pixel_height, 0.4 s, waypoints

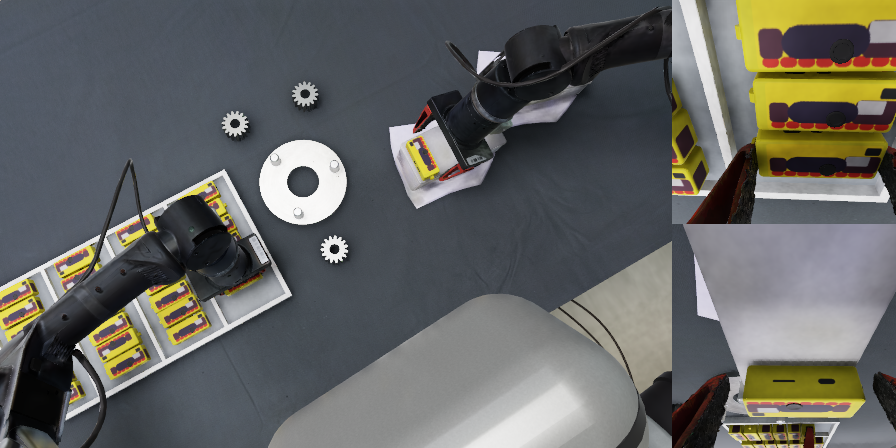R 137 834 254, -37 91 -18, 44 0 -90, 73. L -141 891 71, 7 99 -14, 87 0 49, 60. Camera 919, 0 98 18, 100 0 0

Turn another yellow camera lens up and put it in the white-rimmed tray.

R430154083500500500473 L242282026500500500513
